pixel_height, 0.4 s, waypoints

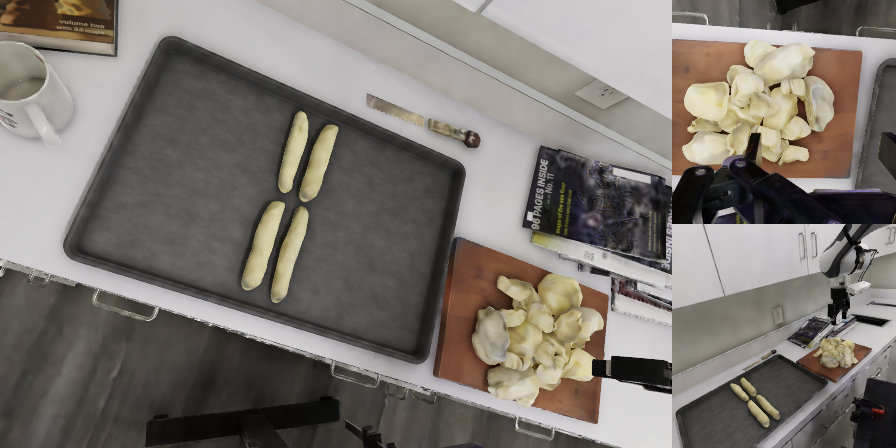R 553 463 -74, -3 100 -1, -97 -2 23, 88. Camera 724, 31 93 21, 95 -32 0

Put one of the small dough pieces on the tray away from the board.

R641357247501508496500
